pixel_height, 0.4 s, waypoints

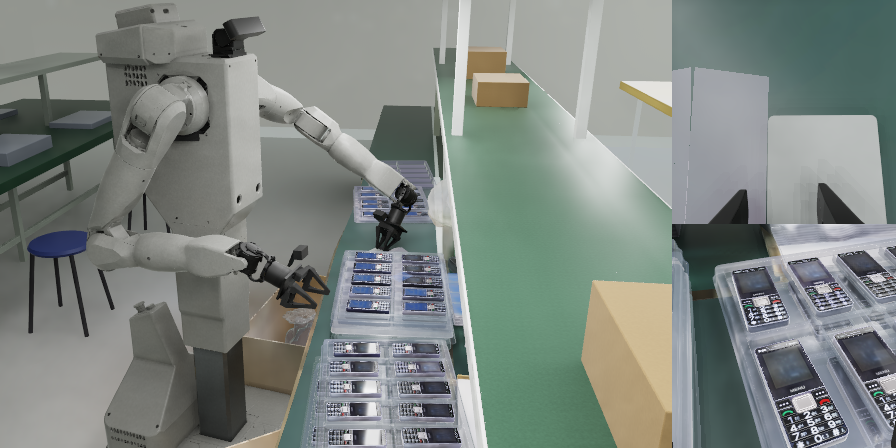R -43 749 1515, 87 37 -32, -33 -2 -94, 89. L 162 895 2214, -43 77 -47, -73 0 68, 29. Camera 920, 0 34 94, 100 0 0

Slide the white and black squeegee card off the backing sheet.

R319298171500500500501 L386244042499499500482
